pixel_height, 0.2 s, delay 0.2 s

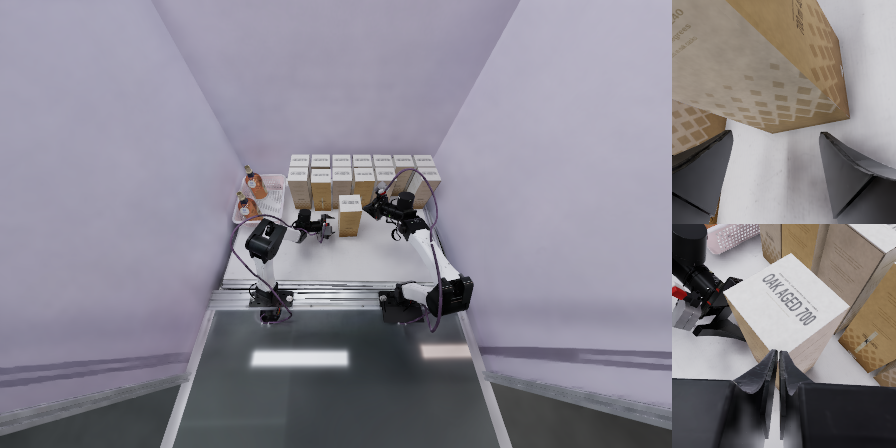R 138 672 501, -77 26 58, 60 1 80, 4. L -5 886 538, 94 25 22, 4 57 -82, 75. Camera 956, 1 85 53, 100 -1 0

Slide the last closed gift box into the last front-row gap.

R379218273500523500509 L343223082502508496501
